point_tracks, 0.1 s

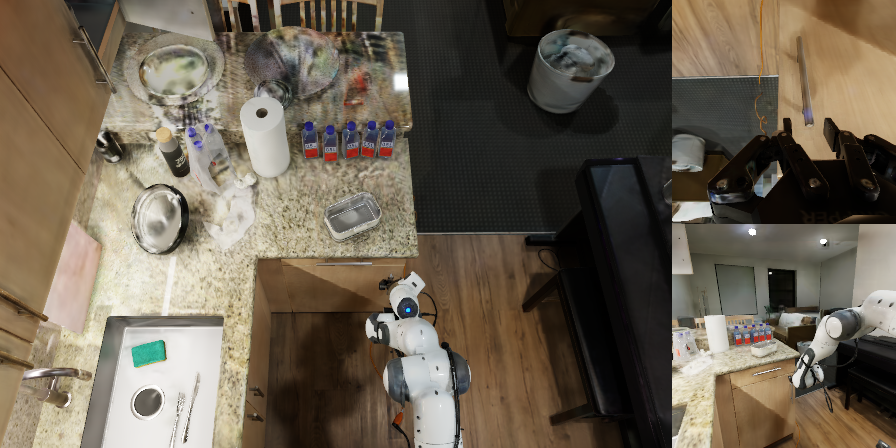R 225 217 1901, 0 -14 99, -100 -2 0, 38. Camera 1585, 1 -46 -89
0: (398.6, 289.2, 1.782)
1: (402.3, 280.7, 1.901)
2: (387.2, 280.4, 1.901)

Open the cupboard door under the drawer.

0: (396.7, 286.8, 1.814)
1: (400.1, 278.8, 1.933)
2: (385.2, 278.9, 1.933)
